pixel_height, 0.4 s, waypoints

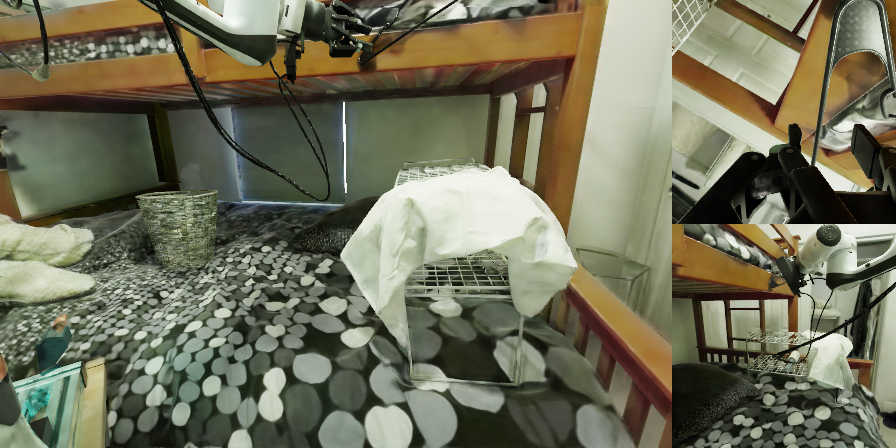R 79 -186 864, 91 22 35, 2 -86 51, 39. Camera 514, -1 29 96, 100 4 0

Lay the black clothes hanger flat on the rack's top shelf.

R391047687499500500501
